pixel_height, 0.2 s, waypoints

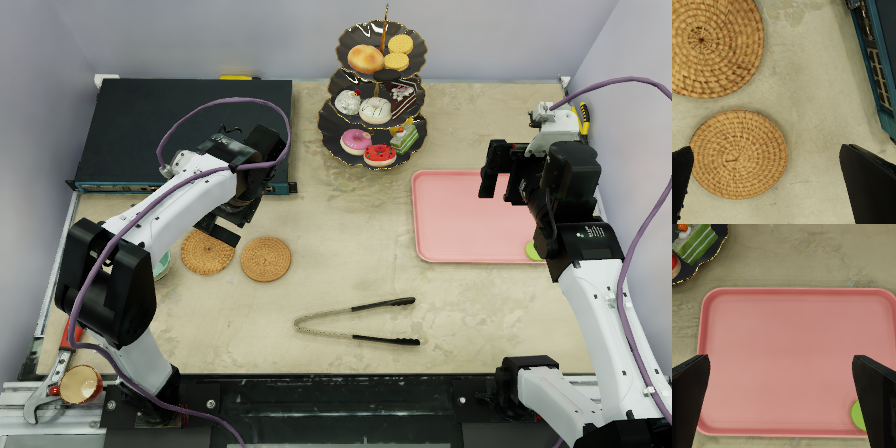R 306 713 483, 0 44 90, 100 0 0, 87. L -175 839 466, -40 87 30, 38 -14 91, 88. Camera 954, 1 88 47, 100 -1 0

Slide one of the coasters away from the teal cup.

R513171240500500500501 L237230105483483496500
